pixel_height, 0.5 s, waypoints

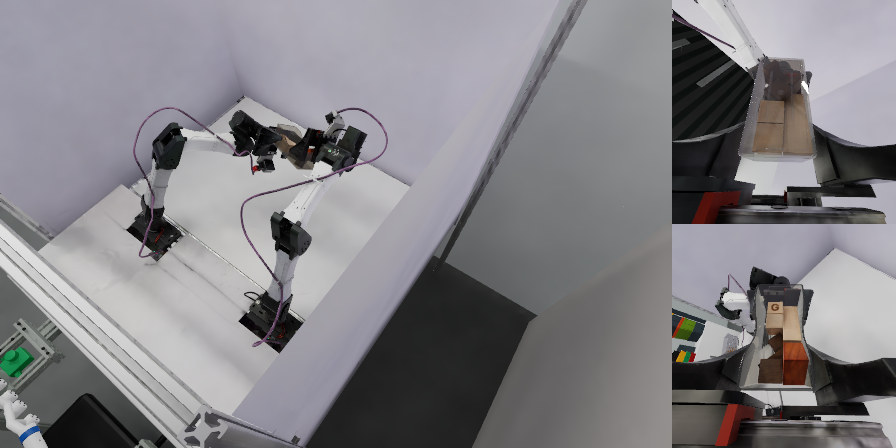R -107 914 834, -70 21 68, 63 62 46, 80. L -154 923 881, 68 -17 -71, 63 63 45, 91. Camera 1301, 0 85 52, 100 0 0

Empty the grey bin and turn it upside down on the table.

R303150387500500500496 L290141377499498500500
